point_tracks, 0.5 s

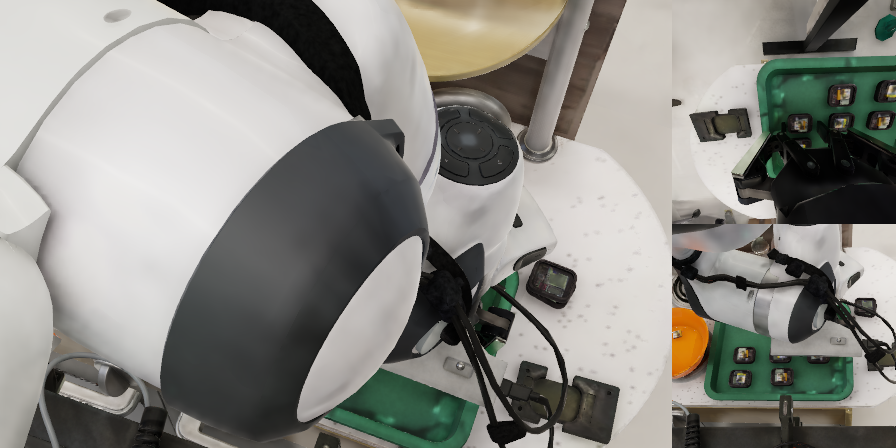R 84 110 1004, 0 48 88, -93 -32 17, 57. Camera 954, 0 -48 -88
0: (436.6, 286.9, 0.899)
1: (464.7, 355.1, 0.998)
2: (386.6, 327.4, 1.010)

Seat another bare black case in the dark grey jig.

0: (525.2, 223.8, 0.874)
1: (543.3, 306.5, 0.970)
2: (466.3, 267.8, 0.988)
